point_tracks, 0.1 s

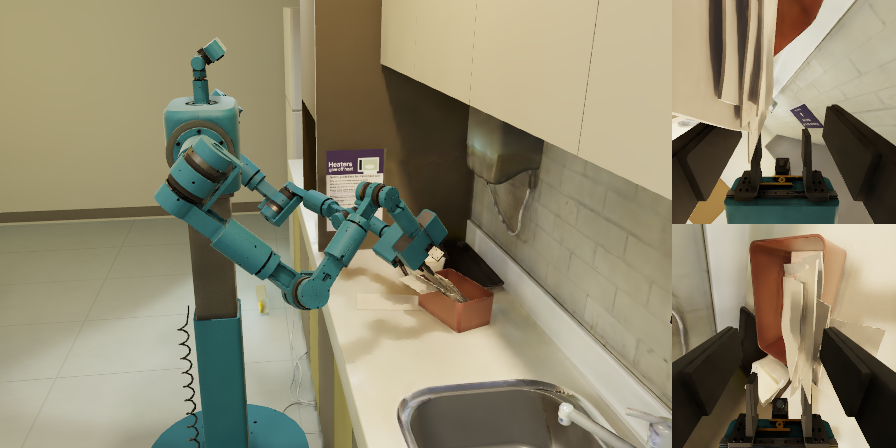R 278 107 1701, 50 58 64, -66 74 -15, 54. L 261 104 1784, 64 46 -62, 66 -74 14, 54. Camera 884, 0 -94 -34
0: (418.8, 238.4, 1.624)
1: (445.3, 253.0, 1.707)
2: (428.3, 272.9, 1.696)
10: (397.0, 240.1, 1.858)
11: (434.2, 250.3, 1.789)
12: (417.8, 269.3, 1.778)

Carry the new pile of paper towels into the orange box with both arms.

0: (417.5, 237.2, 1.614)
1: (444.3, 251.7, 1.697)
2: (427.0, 271.8, 1.687)
10: (394.5, 238.4, 1.864)
11: (431.5, 248.7, 1.795)
12: (415.1, 267.5, 1.785)
